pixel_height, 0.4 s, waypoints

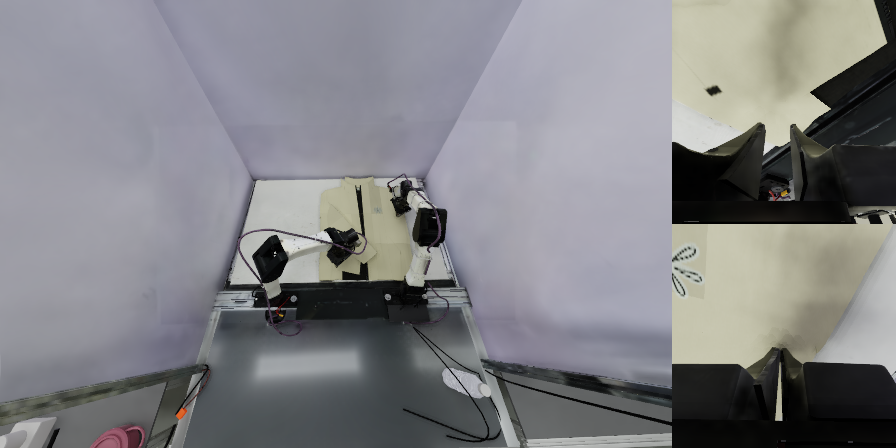R 352 916 610, -2 94 33, 95 -9 30, 0. L -7 889 309, 13 99 6, 65 -4 -75, 25. Camera 959, -1 86 51, 100 1 0

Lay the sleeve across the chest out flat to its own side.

R402210129539481522500 L350247094511547490501
